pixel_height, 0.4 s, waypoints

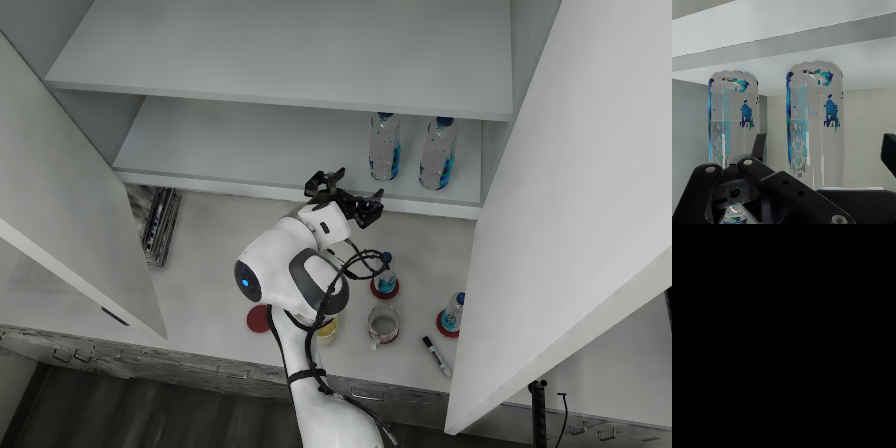R 1 777 542, 53 36 77, -82 -2 58, 88. Camera 1408, -6 87 50, 100 7 0

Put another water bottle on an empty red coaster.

R384145648499495497499
